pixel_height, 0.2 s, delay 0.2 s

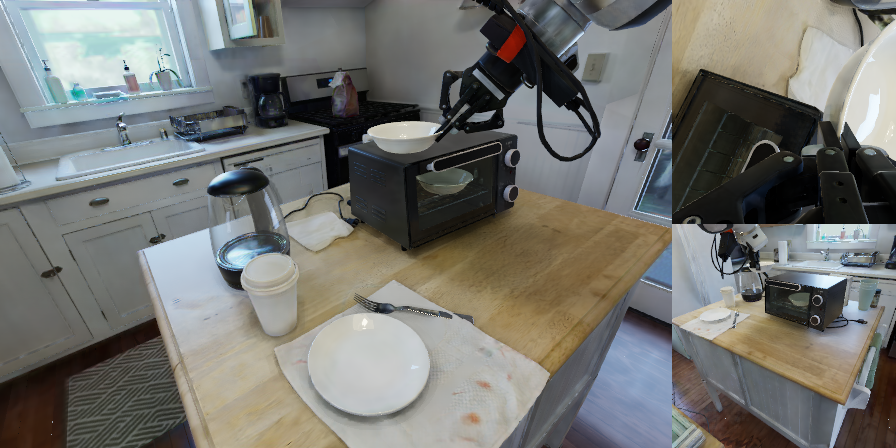R 173 135 577, -60 76 26, -69 -65 32, 5. Camera 407, -3 46 89, 100 7 0

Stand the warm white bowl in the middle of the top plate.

R434170248501476502495
